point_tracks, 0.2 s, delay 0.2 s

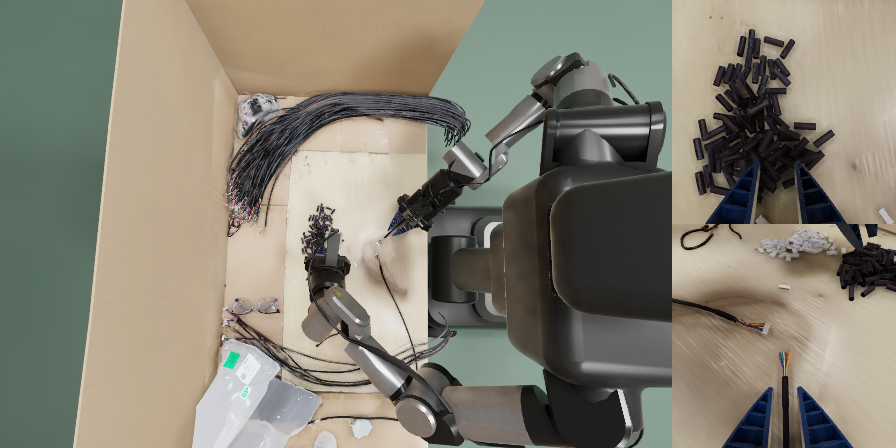R 172 18 1070, -60 61 52, -68 -73 6, 17. L -24 74 1040, -3 -47 88, 99 9 9, 24. Camera 1096, 1 -10 -100
0: (423.0, 204.4, 1.009)
1: (398.0, 234.5, 1.069)
2: (389.4, 225.5, 1.072)
10: (328.2, 274.2, 0.934)
11: (335.1, 250.2, 1.042)
12: (320.2, 248.9, 1.038)

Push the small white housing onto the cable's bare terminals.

0: (423.0, 204.4, 1.009)
1: (398.0, 234.5, 1.069)
2: (389.5, 225.6, 1.072)
10: (327.3, 279.2, 0.928)
11: (339.2, 259.9, 1.039)
12: (325.1, 254.5, 1.037)
